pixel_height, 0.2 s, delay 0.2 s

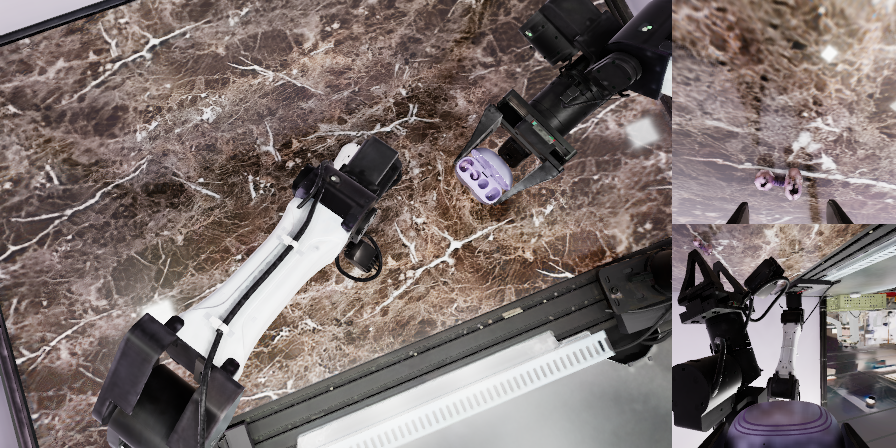R 178 574 163, -71 34 -62, 65 -3 -76, 65. L -42 732 134, -26 96 13, -54 -3 -84, 45. Camera 766, 0 98 18, 100 0 0

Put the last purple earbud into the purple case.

R482177193500500500496 L311226017502500499499
